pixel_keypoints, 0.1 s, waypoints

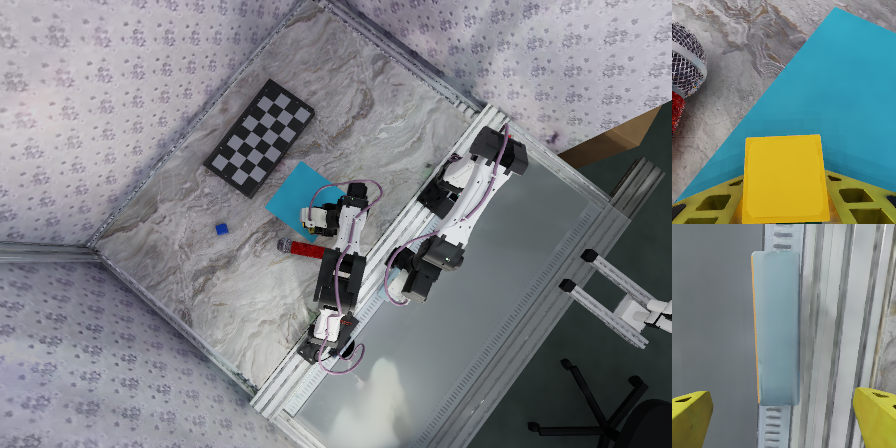R 194 138 962, -15 31 94, -82 -57 6, 76. L -78 -7 1073, -73 7 68, -1 -100 9, 30. Camera 1087, 0 -10 -99

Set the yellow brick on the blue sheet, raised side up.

R582561507580586507555560506 L503494499475482500475516497
